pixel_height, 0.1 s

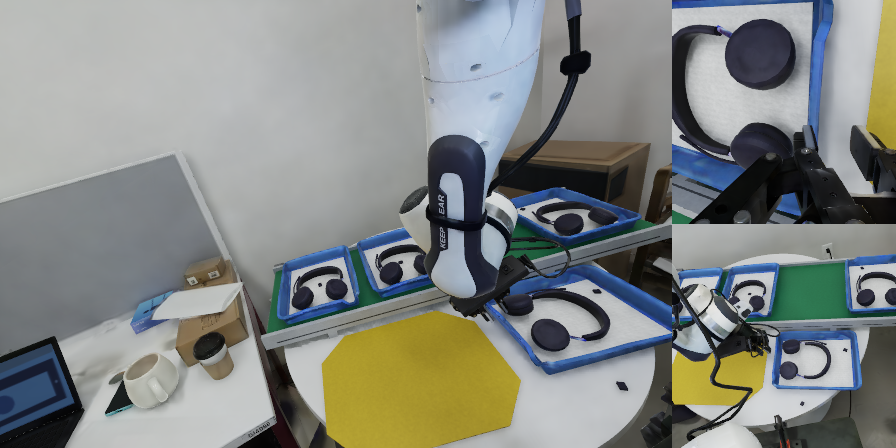R 232 512 508, 41 91 4, -90 42 -10, 32. Camera 599, -10 40 91, 97 24 0

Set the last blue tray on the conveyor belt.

R497311085500501497499
